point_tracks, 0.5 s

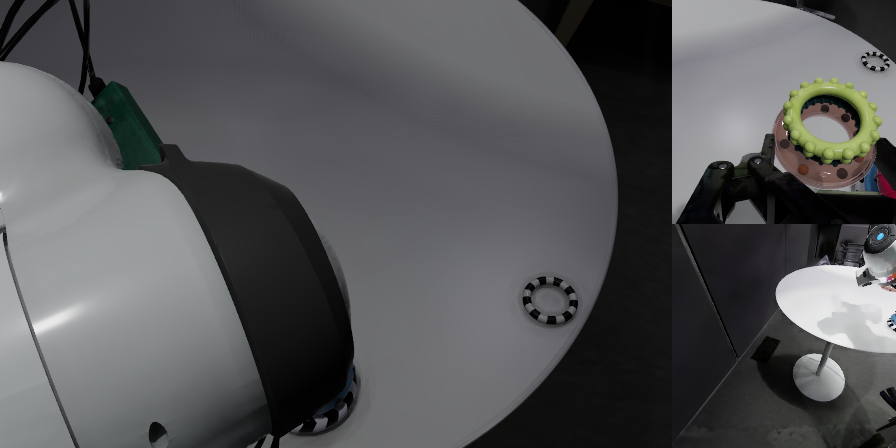R -90 2 990, 71 0 71, 51 69 -51, 82. Camera 950, 0 -58 -81
0: (142.1, 225.5, 0.906)
1: (221.9, 191.1, 1.016)
2: (269.5, 262.6, 0.964)

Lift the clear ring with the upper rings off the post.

0: (162.3, 257.9, 0.989)
1: (244.8, 236.1, 1.088)
2: (269.9, 278.4, 1.056)
